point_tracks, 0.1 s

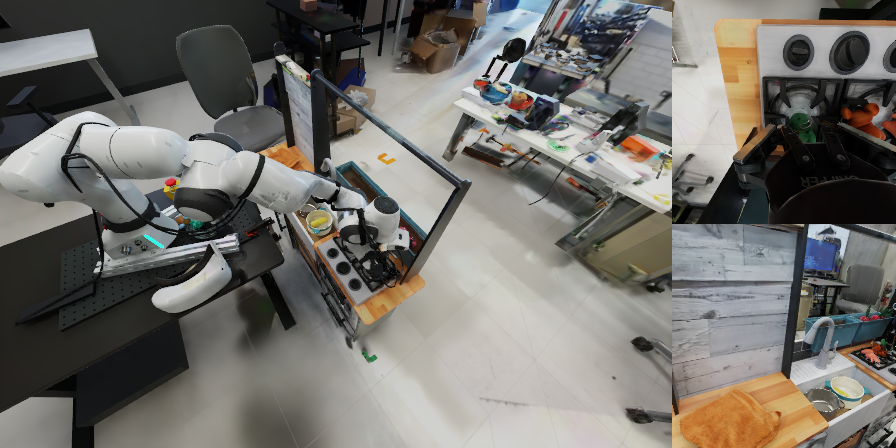R 157 157 921, 6 61 79, -57 -63 53, 41. Camera 995, -1 -59 -81
0: (379.6, 248.2, 0.826)
1: (382.3, 270.6, 0.904)
2: (371.9, 259.2, 0.937)

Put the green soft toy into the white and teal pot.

0: (379.6, 248.4, 0.827)
1: (378.9, 267.0, 0.916)
2: (375.2, 263.0, 0.928)
